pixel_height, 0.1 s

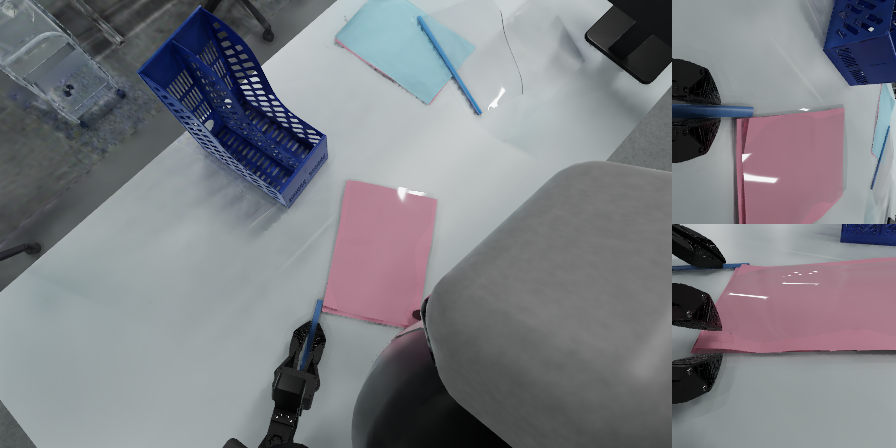R 184 841 -14, -69 71 14, 69 71 -13, 22. L -50 845 -39, 22 57 79, 97 -1 -25, 12. Camera 860, 0 98 22, 100 0 0

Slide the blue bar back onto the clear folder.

R420316020500500500501 L316327015501499500488
